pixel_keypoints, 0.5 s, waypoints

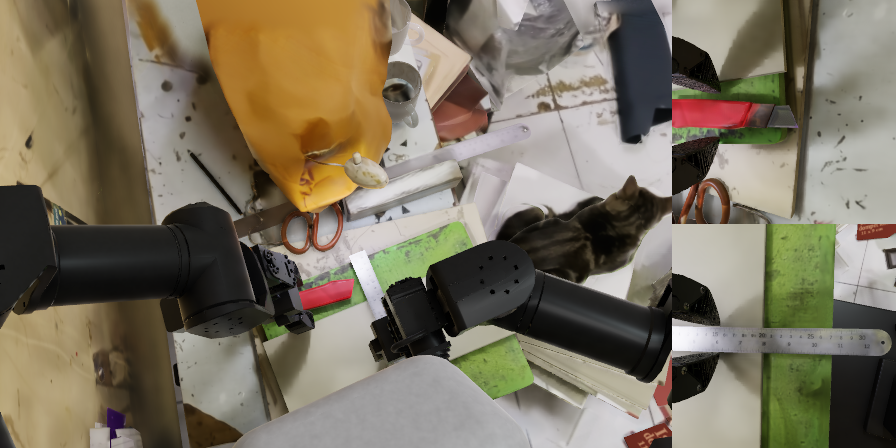R 89 175 1083, -1 27 96, -92 36 -11, 26. L -49 113 1109, 25 20 95, -29 -92 28, 44. Camera 1134, 0 -29 -96

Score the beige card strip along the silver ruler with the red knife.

R568666502579670502541694501 L441597464462586467473641468
